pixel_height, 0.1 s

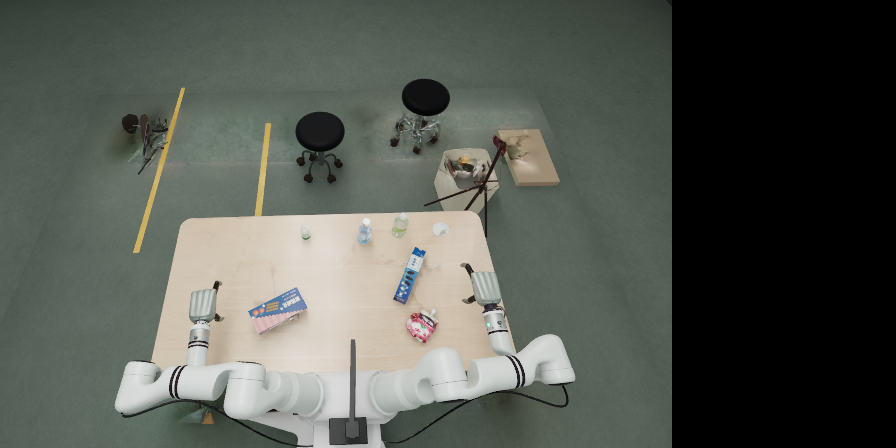R 448 1163 434, -53 77 36, -3 -44 90, 103, tips -28 72 135, -31 167 131, -37 89 85, -45 91 64, -61 91 54. L -397 1215 385, 25 91 34, -11 -32 94, 104, tips -5 71 137, 5 165 135, 16 87 86, 30 90 69, 48 90 62. Camera 1440, 0 87 50, 100 0 0

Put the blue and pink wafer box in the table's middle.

L223302220494498502500
